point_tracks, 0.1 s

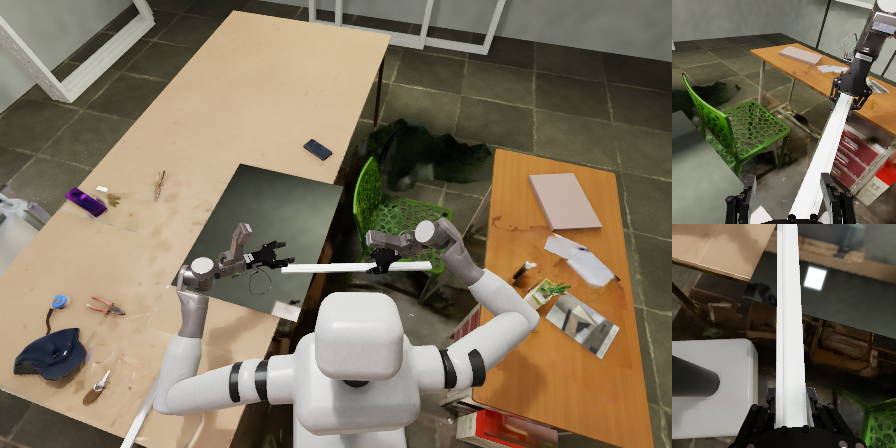R 111 139 1190, -64 43 64, -2 -84 54, 31. L -160 91 1152, 86 -18 47, 47 62 -63, 67. Camera 1288, -1 -54 -84
0: (396.6, 252.3, 1.113)
1: (370.1, 273.0, 1.176)
2: (369.0, 259.2, 1.204)
10: (249.7, 261.0, 1.096)
11: (291.6, 261.6, 1.125)
12: (281.1, 243.5, 1.179)

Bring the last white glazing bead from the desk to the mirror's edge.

0: (396.6, 252.2, 1.113)
1: (369.8, 268.7, 1.184)
2: (369.3, 263.3, 1.195)
10: (265.2, 255.1, 1.094)
11: (306.6, 260.8, 1.117)
12: (298.3, 240.5, 1.172)
